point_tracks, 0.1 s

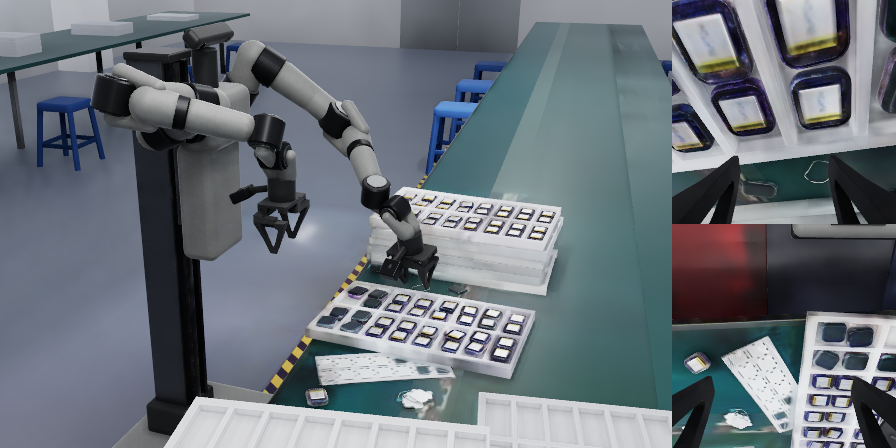R -109 34 1628, 0 94 33, 35 -31 88, 89. L 187 135 1860, 17 86 49, -80 -17 57, 56. Camera 828, 0 -94 -34
0: (281.6, 184.2, 1.589)
1: (271.9, 249.5, 1.580)
2: (293.5, 231.9, 1.677)
10: (409.8, 238.3, 1.801)
11: (402.3, 278.3, 1.882)
12: (430.2, 285.2, 1.838)

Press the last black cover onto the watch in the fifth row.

0: (281.7, 184.1, 1.588)
1: (272.0, 249.5, 1.580)
2: (293.6, 231.9, 1.676)
10: (416.5, 236.6, 1.817)
11: (409.1, 275.0, 1.902)
12: (437.4, 282.3, 1.857)
